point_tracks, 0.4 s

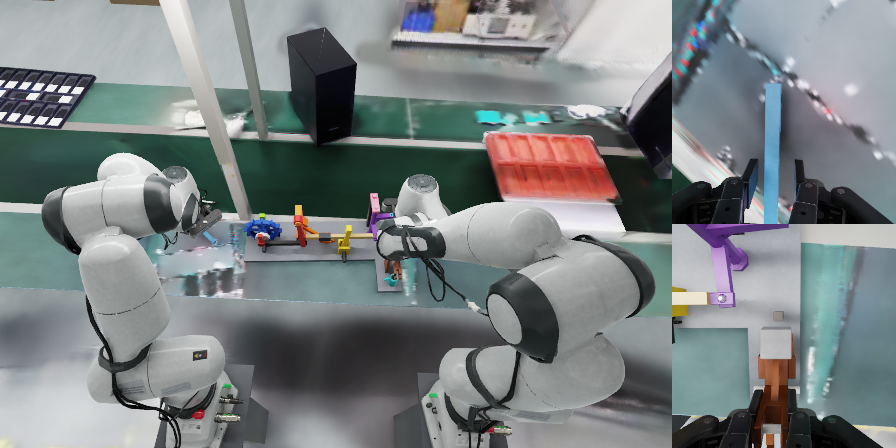R 194 90 1159, -2 52 85, 100 -1 3, 24. L -493 16 1334, -13 44 89, -66 63 -41, 34. Camera 1185, 2 -53 -85
0: (404.4, 233.4, 1.056)
1: (390.6, 252.6, 1.158)
2: (404.6, 252.5, 1.159)
10: (192.4, 212.7, 1.227)
11: (193.5, 233.1, 1.323)
12: (205.7, 223.7, 1.345)

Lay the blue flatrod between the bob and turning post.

0: (404.3, 233.7, 1.058)
1: (394.3, 252.9, 1.159)
2: (400.7, 252.8, 1.160)
10: (192.9, 212.9, 1.235)
11: (197.6, 230.2, 1.337)
12: (202.2, 226.7, 1.346)
